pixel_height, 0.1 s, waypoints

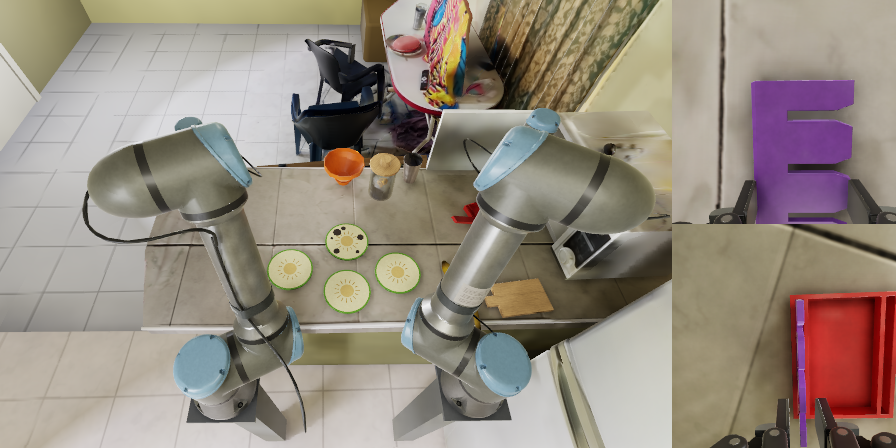R 545 911 755, 3 100 2, -94 3 -34, 21. L -387 971 765, 0 100 0, 100 0 9, 62. Camera 997, 1 82 57, 100 -1 0

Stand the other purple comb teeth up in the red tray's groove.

R501194086501500500499 L216200030500500500460
